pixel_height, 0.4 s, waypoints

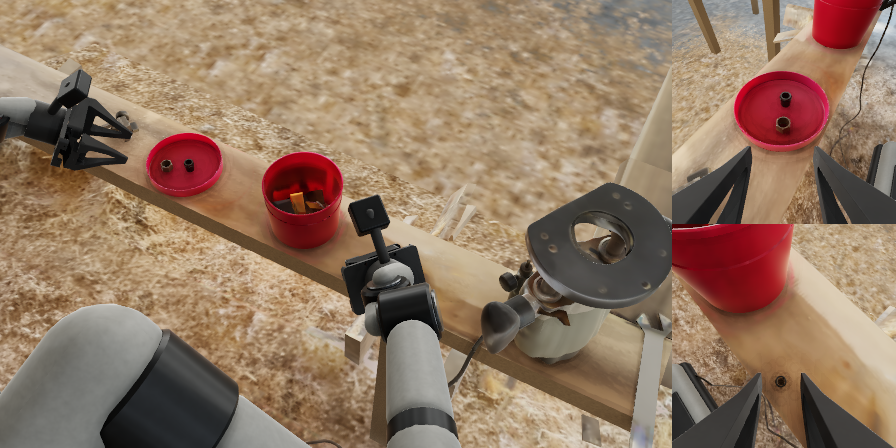R 43 887 555, -25 71 65, 93 0 37, 30. L -325 862 758, 88 47 2, 3 -1 -100, 47. Camera 921, 0 82 58, 100 0 0

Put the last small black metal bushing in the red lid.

R364270024500500500501 L122145059500500500501
